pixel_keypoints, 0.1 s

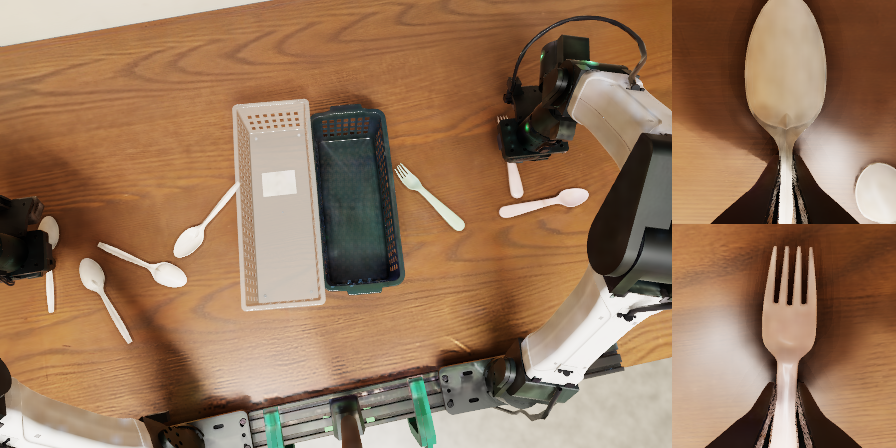R 318 -124 785, -1 20 98, 99 -10 3, 14. L -492 68 739, -2 23 97, 99 -16 5, 9. Camera 753, 1 -21 -98

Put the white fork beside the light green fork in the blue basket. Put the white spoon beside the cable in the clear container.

R707358492670401493681400492 L160542491220558492208560493
